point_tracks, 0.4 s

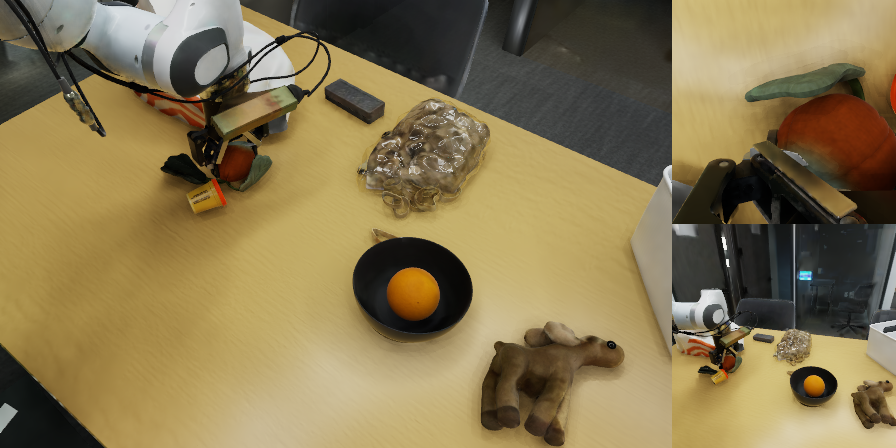R -182 -107 1033, -2 66 75, -79 45 -42, 75. Camera 735, 1 -66 -75
0: (226.6, 110.9, 0.943)
1: (257.1, 154.2, 1.053)
2: (211.7, 175.9, 1.013)

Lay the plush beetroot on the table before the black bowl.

0: (226.8, 110.1, 0.943)
1: (245.5, 159.2, 1.042)
2: (224.4, 169.2, 1.023)
